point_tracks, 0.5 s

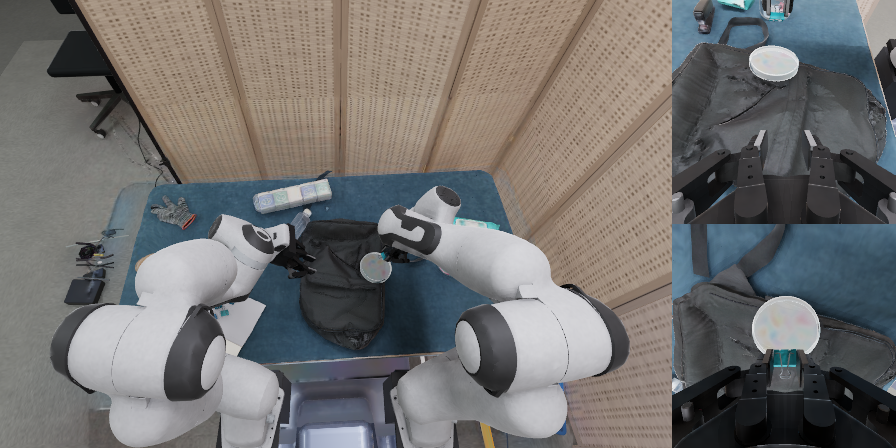R 164 92 1105, -32 49 81, 22 87 -44, 23. L -80 124 1080, 67 36 65, 12 82 -56, 34. Camera 1160, 0 -51 -86
0: (406.6, 235.7, 1.008)
1: (386.3, 247.3, 1.115)
2: (390.1, 259.5, 1.096)
10: (279.9, 252.6, 1.001)
11: (310.7, 272.2, 1.065)
12: (309.4, 256.8, 1.095)

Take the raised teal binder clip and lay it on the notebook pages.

0: (392.8, 235.9, 1.002)
1: (368.6, 248.4, 1.099)
2: (370.3, 257.9, 1.083)
10: (297.4, 247.6, 1.023)
11: (331.2, 264.5, 1.073)
12: (330.4, 248.8, 1.101)
